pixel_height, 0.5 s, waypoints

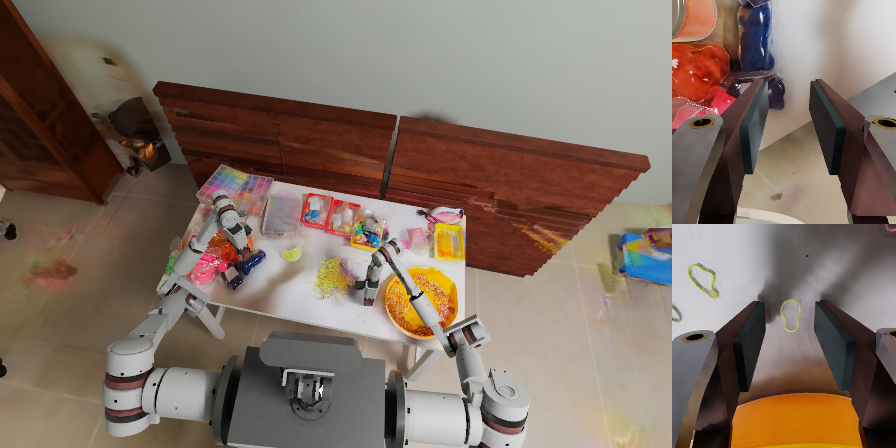R 149 1314 523, -1 100 0, 13 0 99, 32. L -286 1135 606, 1 100 0, 70 0 -72, 27. Camera 1333, 2 84 54, 100 -3 0

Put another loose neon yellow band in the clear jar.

R367299012499500499499 L242254198500500500501
